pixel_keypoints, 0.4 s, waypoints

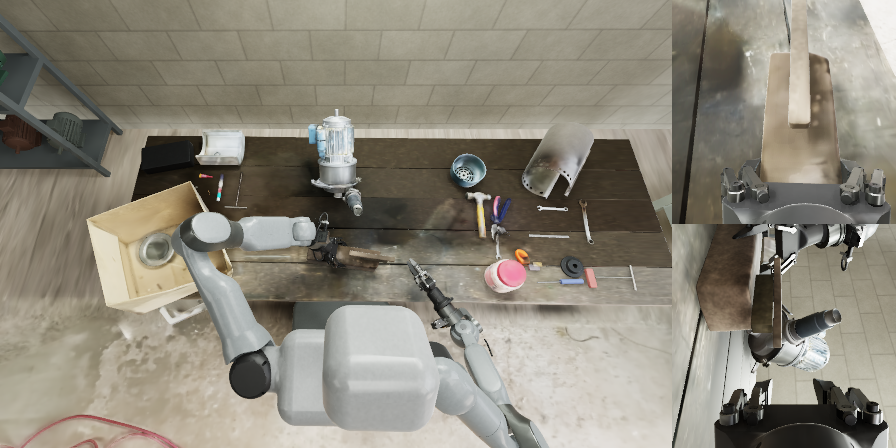R 277 144 1178, -56 -78 28, 0 -34 -94, 46. L 40 131 1268, 58 36 74, -14 93 -34, 76. Camera 1278, -1 -34 -94

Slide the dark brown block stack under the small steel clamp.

R594598500 L492534492508562495511534490
